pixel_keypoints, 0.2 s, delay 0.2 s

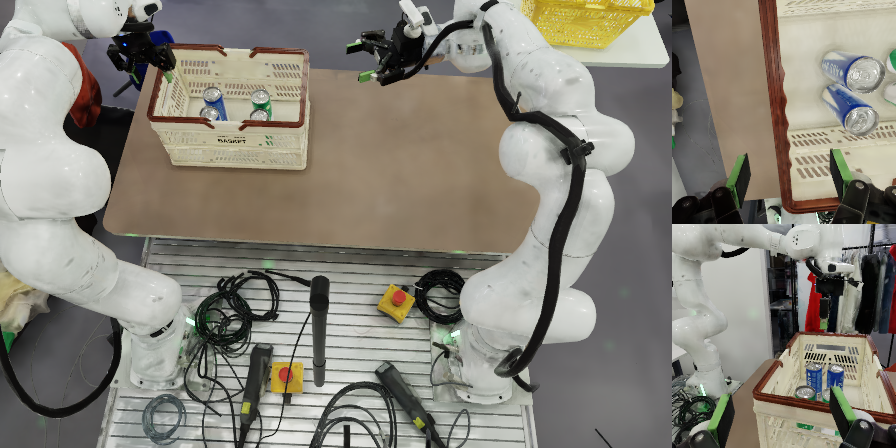R 38 -375 1089, -95 27 -15, -31 -86 41, 87. L -447 -357 1148, 5 44 89, 100 0 -6, 74. Camera 1130, 2 -43 -90

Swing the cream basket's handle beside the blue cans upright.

R563245500523284501509238499 L298234513339290512299291512
